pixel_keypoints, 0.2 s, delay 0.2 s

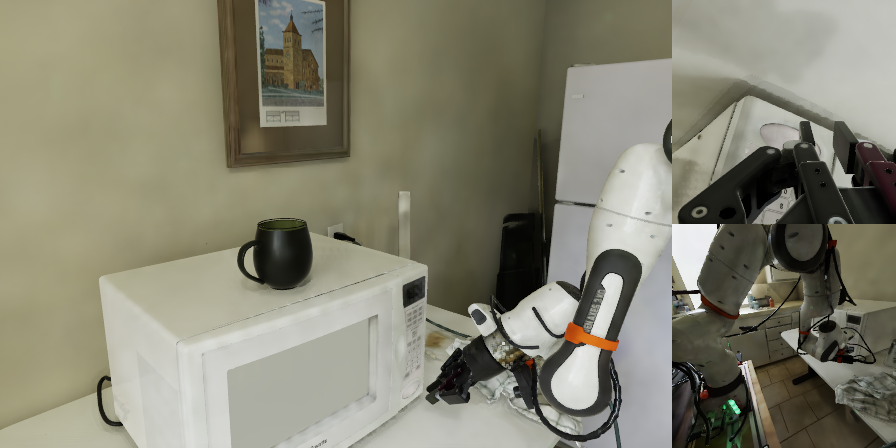R 197 342 930, -60 65 46, -24 40 -89, 23. Camera 595, -1 -98 -22

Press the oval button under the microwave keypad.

R628705523587745513586756535
